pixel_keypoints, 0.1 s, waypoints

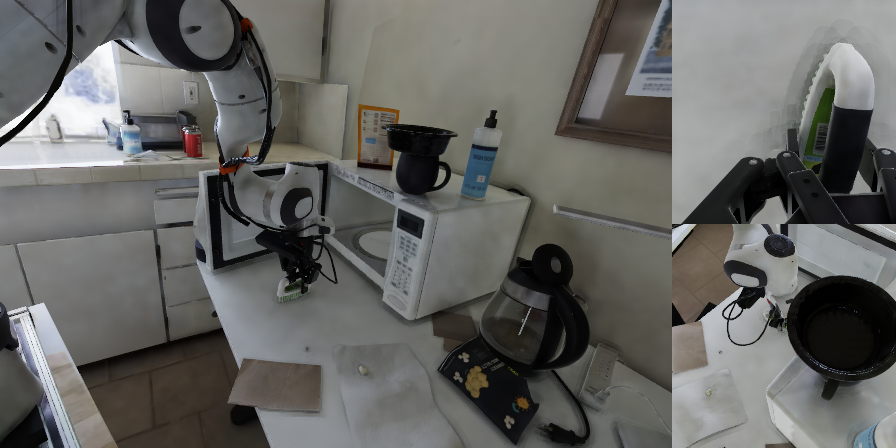R -105 174 921, -7 92 38, -80 -28 53, 42. Camera 540, 9 -92 -38

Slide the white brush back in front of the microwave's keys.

R482551448488620445469602455
